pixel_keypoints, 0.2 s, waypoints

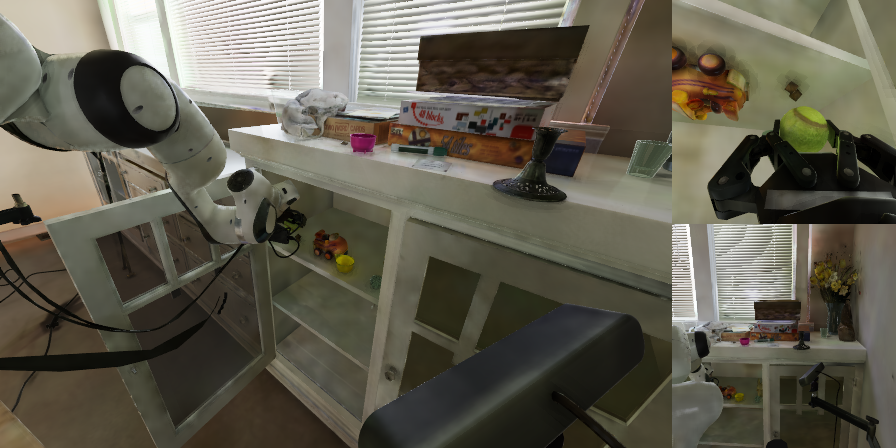R -149 -2 968, 23 30 93, -95 -16 28, 64. Camera 136, 3 -89 -46

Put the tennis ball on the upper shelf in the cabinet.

R453479552471496554460493541
